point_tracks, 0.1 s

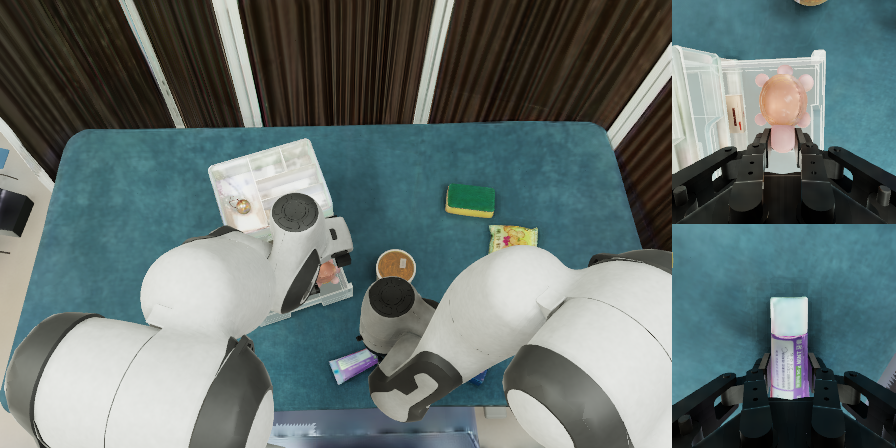R 88 262 1103, 1 47 88, 40 81 -43, 32. L -60 101 1098, 0 36 93, 29 89 -35, 22. Camera 1129, -2 -46 -89
0: (382.6, 335.2, 0.997)
1: (373.4, 340.2, 1.115)
2: (384.4, 363.5, 1.092)
10: (303.3, 255.3, 0.986)
11: (309.5, 282.9, 1.091)
12: (303.9, 264.1, 1.105)

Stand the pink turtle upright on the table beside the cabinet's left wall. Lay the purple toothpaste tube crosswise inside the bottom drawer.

0: (389.2, 330.8, 0.953)
1: (383.1, 343.5, 1.064)
2: (387.7, 352.7, 1.055)
10: (299.8, 260.6, 0.964)
11: (304.4, 283.4, 1.072)
12: (301.8, 274.1, 1.079)
